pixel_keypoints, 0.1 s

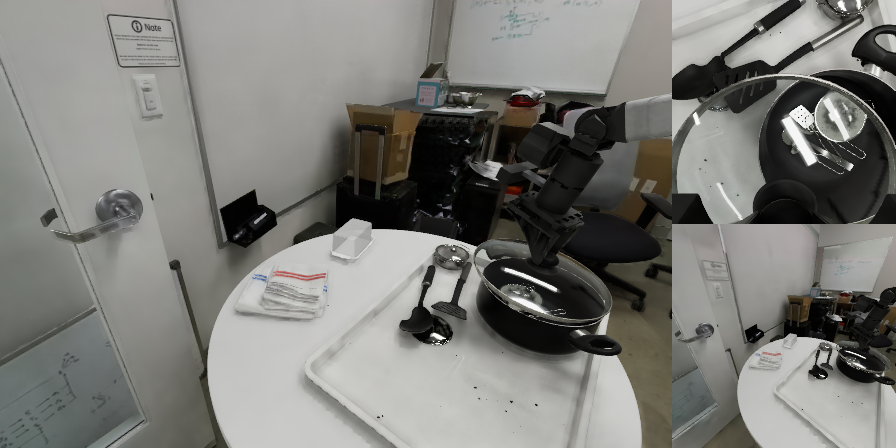R 403 61 647, -14 77 63, 87 -21 45, 42. Camera 579, 1 -89 -46

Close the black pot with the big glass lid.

R745452534704526551711523520
